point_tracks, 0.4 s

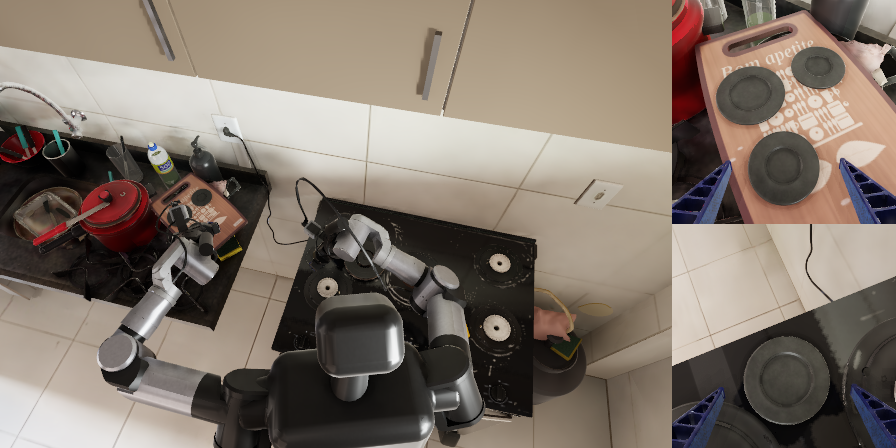R -54 95 1373, -42 18 89, 58 -70 41, 99. L -441 13 1279, -30 -32 90, 92 -36 17, 87. Camera 1251, -2 -52 -85
0: (334.8, 247.8, 1.266)
1: (309.1, 265.5, 1.349)
2: (330.3, 239.5, 1.398)
10: (194.0, 242.1, 1.171)
11: (211.2, 222.0, 1.288)
12: (177.7, 234.6, 1.270)

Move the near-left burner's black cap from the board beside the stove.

0: (334.3, 252.4, 1.298)
1: (309.3, 269.6, 1.380)
2: (330.0, 244.1, 1.429)
10: (197.4, 246.7, 1.203)
11: (213.8, 226.8, 1.321)
12: (181.5, 239.0, 1.302)
